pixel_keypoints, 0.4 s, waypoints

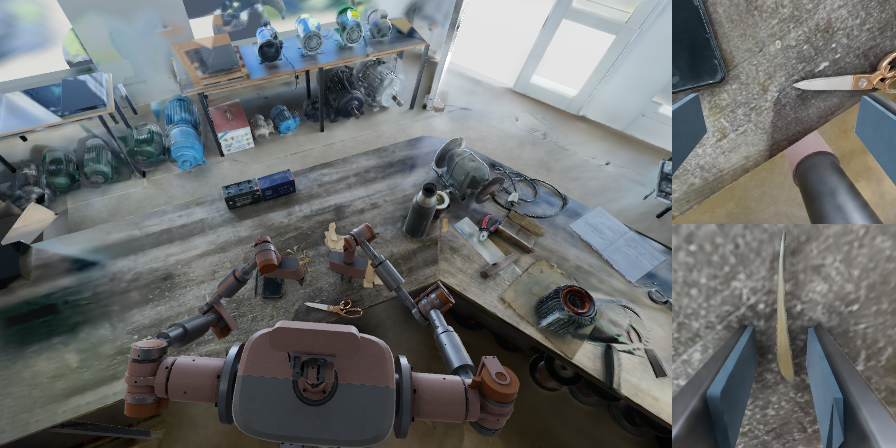R 43 219 1491, -1 54 84, 96 24 -14, 24. L -163 202 1311, 17 51 85, 97 7 -23, 78. Camera 1388, 1 -54 -84

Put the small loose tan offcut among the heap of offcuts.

R512561500506579499515582501 L444564500468587499441583500
